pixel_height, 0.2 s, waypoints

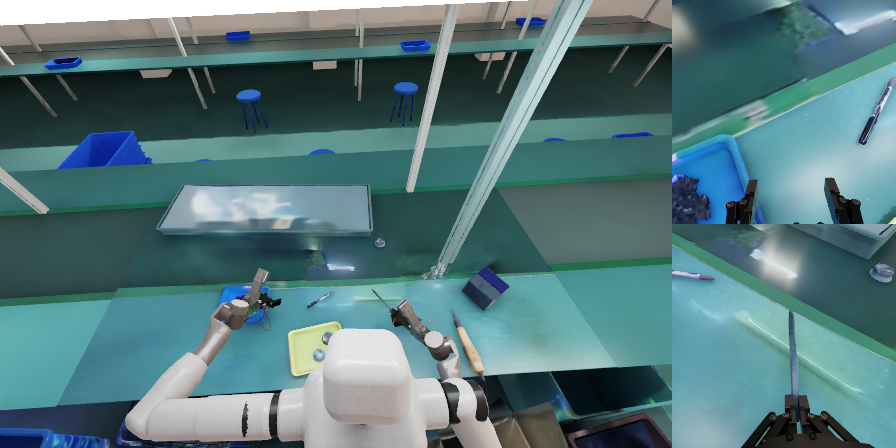R 218 1157 498, -45 53 72, 80 -12 59, 3. L -306 1087 533, 26 76 59, 92 0 -39, 63. Camera 1219, -2 75 66, 100 3 0

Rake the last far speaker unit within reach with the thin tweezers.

R393306064502500497497 L272298132500500500499
